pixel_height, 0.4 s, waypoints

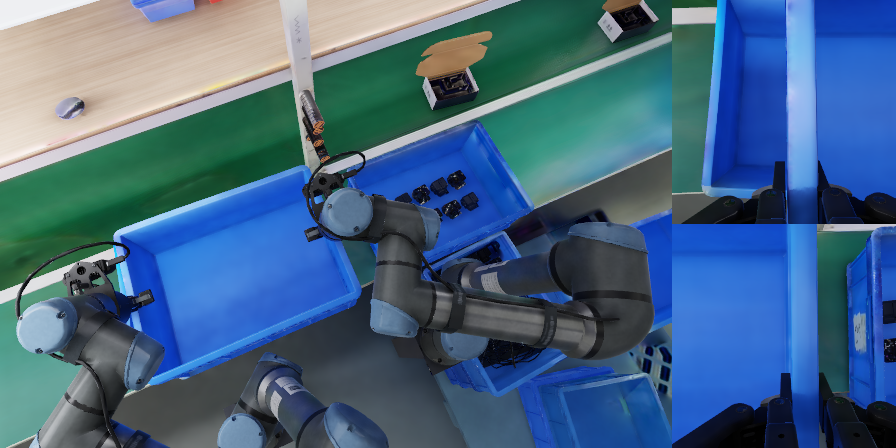R -12 868 281, -10 97 23, 92 1 39, 18. L -441 871 106, -9 97 23, 92 -1 39, 18. Camera 1270, 0 95 32, 100 0 0

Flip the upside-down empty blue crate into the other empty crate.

R289228371501506500483 L097291370500506501483
